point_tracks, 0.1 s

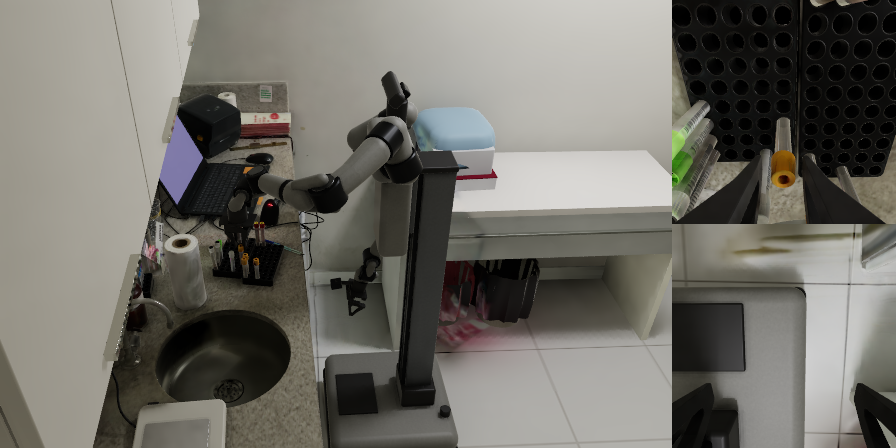R 56 316 2460, -30 80 52, -7 -56 82, 89. L -288 58 1914, 0 83 56, 99 8 -12, 25. Base. Camera 1224, 0 -83 -56
0: (360.5, 282.2, 2.398)
1: (351.7, 314.9, 2.415)
2: (349.3, 296.1, 2.505)
10: (237.1, 209.9, 1.847)
11: (248.0, 243.9, 1.911)
12: (233.5, 242.6, 1.917)
base: (0.000, 0.000, 0.000)

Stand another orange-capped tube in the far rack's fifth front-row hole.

0: (360.4, 282.2, 2.398)
1: (351.7, 314.9, 2.415)
2: (349.3, 296.1, 2.505)
10: (237.1, 209.9, 1.847)
11: (248.1, 243.9, 1.911)
12: (233.4, 242.6, 1.917)
